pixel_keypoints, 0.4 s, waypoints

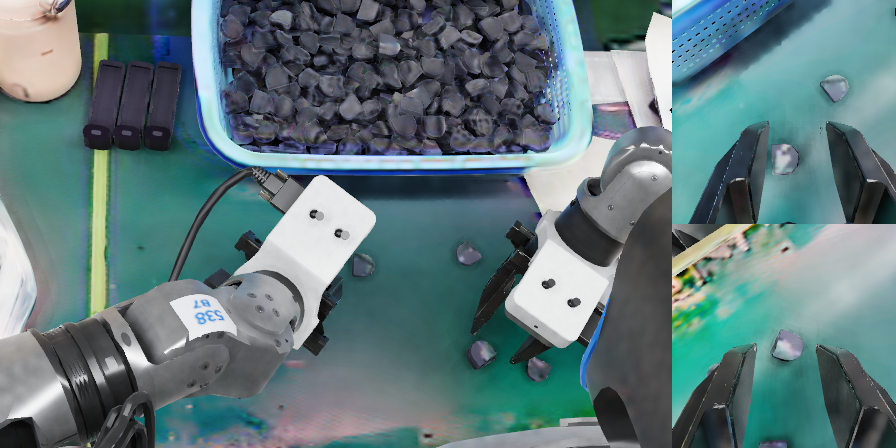R 125 86 729, -47 71 52, -81 -59 7, 33. L -19 32 725, 24 -21 95, 79 60 -7, 33. Camera 718, 18 -35 -92

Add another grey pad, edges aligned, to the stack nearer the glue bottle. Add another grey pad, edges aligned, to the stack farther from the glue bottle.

R740491495722688511650672496 L444582517527599510480514518
